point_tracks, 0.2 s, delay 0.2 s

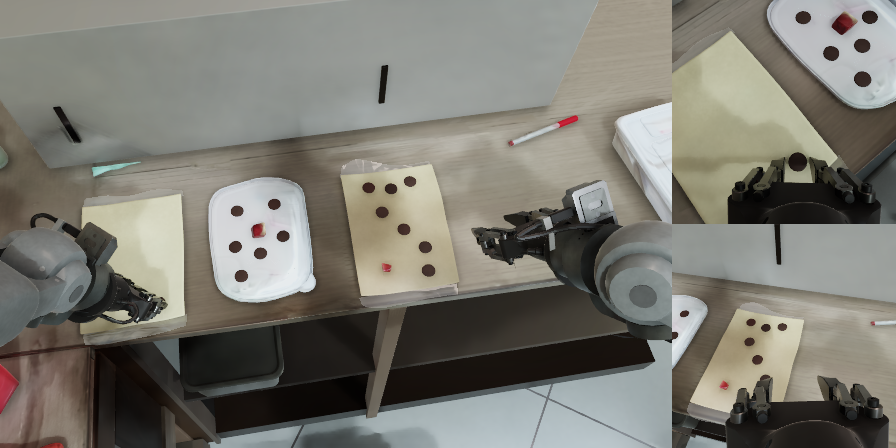R 220 2 869, -26 -14 96, 92 -35 20, 53. L -280 120 961, 18 20 96, 86 45 -25, 30. Camera 916, 0 -48 -88
0: (541.5, 239.2, 0.754)
1: (469.5, 234.6, 0.862)
2: (514.6, 216.2, 0.876)
10: (115.7, 294.1, 0.845)
11: (168.5, 308.7, 0.955)
12: (143.2, 293.4, 0.967)

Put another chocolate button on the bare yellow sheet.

0: (541.7, 239.0, 0.754)
1: (469.6, 234.5, 0.861)
2: (514.7, 216.1, 0.876)
10: (114.0, 292.9, 0.841)
11: (167.4, 308.1, 0.951)
12: (141.3, 292.3, 0.963)
